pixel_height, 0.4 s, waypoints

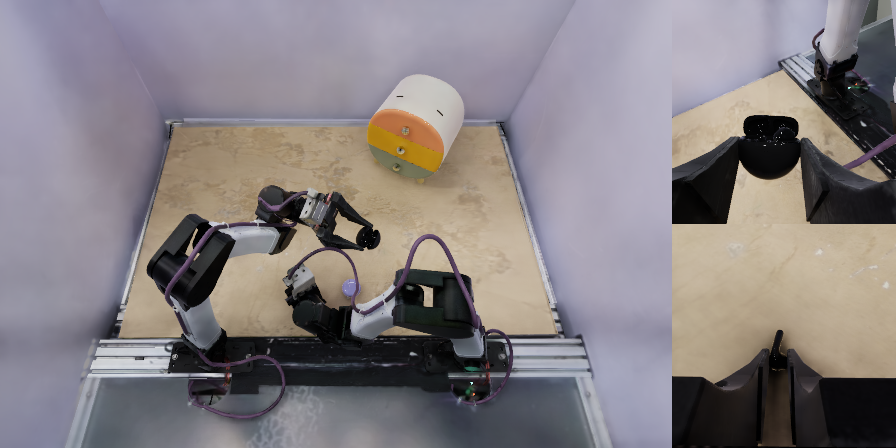R -100 933 319, -54 38 75, 81 0 59, 15. L 62 720 372, 91 -10 -41, -38 25 -89, 49. Camera 951, 1 87 49, 100 -1 0

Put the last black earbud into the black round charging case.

R301292065511494491494 L362235232500500500456
